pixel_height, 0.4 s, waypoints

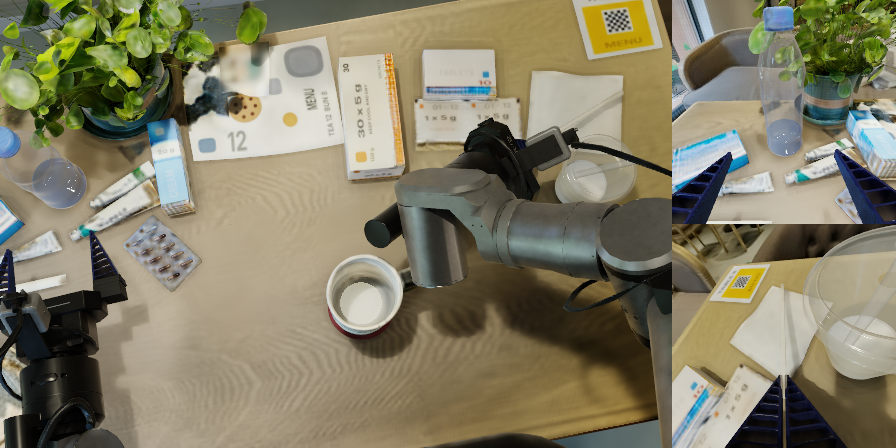R 267 1001 327, 61 57 55, 49 26 -83, 5. L -357 942 177, -23 17 96, 97 1 23, 103. Camera 1040, 0 98 21, 100 0 0

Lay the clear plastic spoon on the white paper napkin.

R533146036500499499495 L051247099500500500501
